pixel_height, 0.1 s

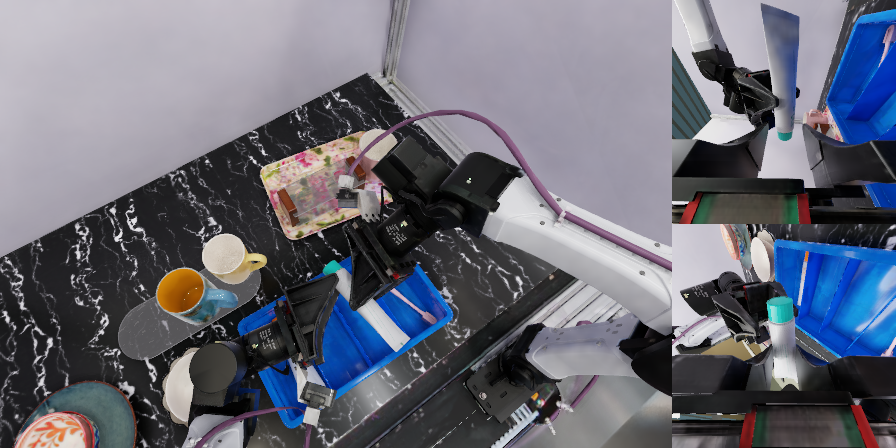R 38 538 130, -66 65 -38, 55 76 35, 31. L -4 542 142, 91 -6 40, 7 100 -1, 56. Camera 757, 0 91 42, 100 0 0

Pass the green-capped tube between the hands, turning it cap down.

R361297219500500500469 L338284215500498501501
